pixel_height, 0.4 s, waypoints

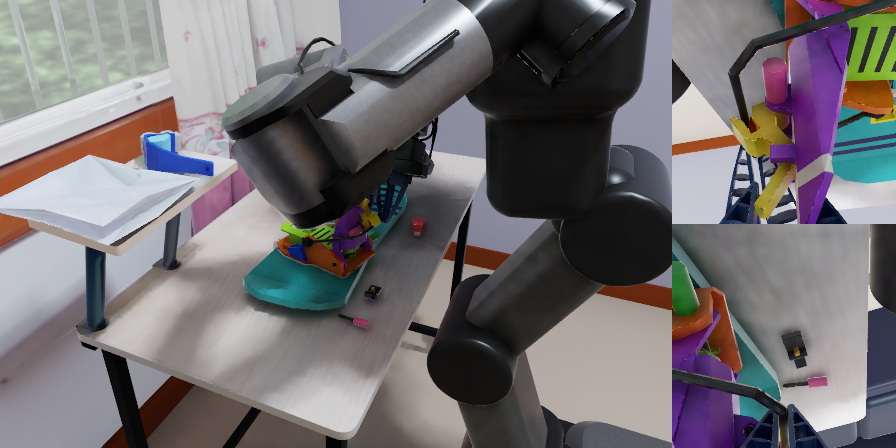R 88 483 872, -20 85 -48, 79 -15 -60, 5. L 50 435 857, 31 86 40, -79 0 61, 24. Camera 601, 0 50 87, 100 0 0

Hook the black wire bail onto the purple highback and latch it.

R382212126500500501495 L365196166500500500476
